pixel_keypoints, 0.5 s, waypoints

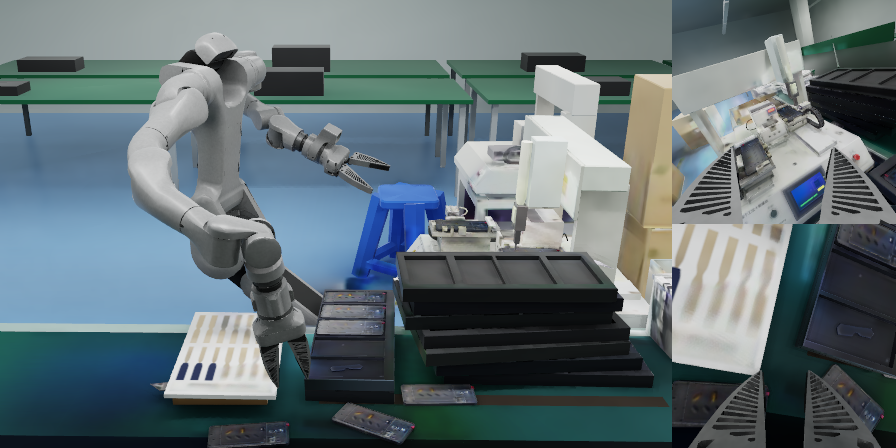R -94 316 1544, 15 85 51, 96 -25 14, 54. L 123 -133 2157, 88 44 -18, -42 55 -72, 119. Camera 922, 0 -94 -34

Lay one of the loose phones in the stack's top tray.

R444661498435737496472718500 L506406500533450501550416499
